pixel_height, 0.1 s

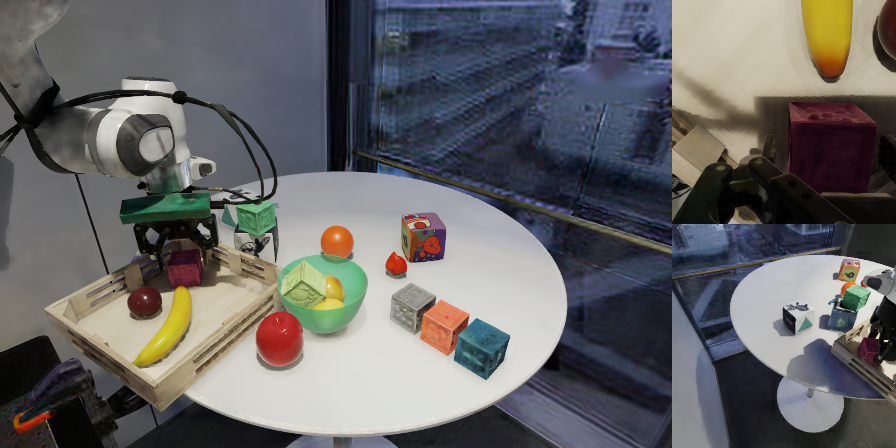R -293 456 661, 0 100 -2, -98 0 -20, 76. Camera 494, 0 48 88, 100 0 0

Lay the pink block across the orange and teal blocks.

R184265038502500499501
